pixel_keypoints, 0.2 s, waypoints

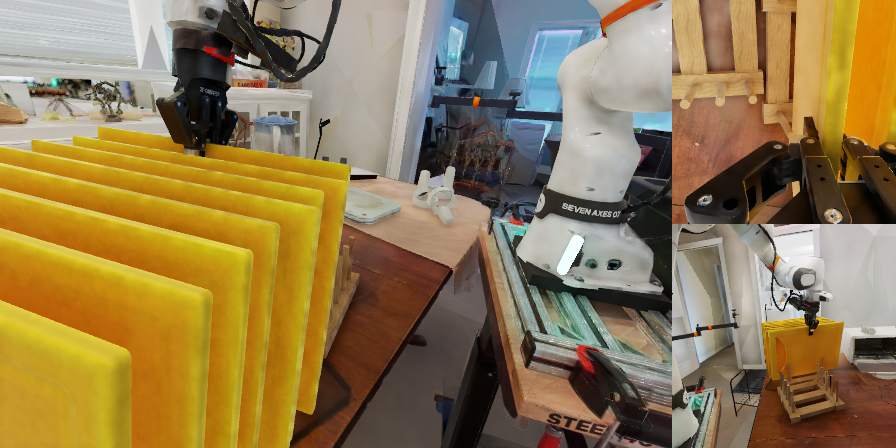R -189 -78 454, -12 97 23, -29 18 -94, 13. Camera 420, 7 -91 -41

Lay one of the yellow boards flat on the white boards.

R370174450373325442363322466
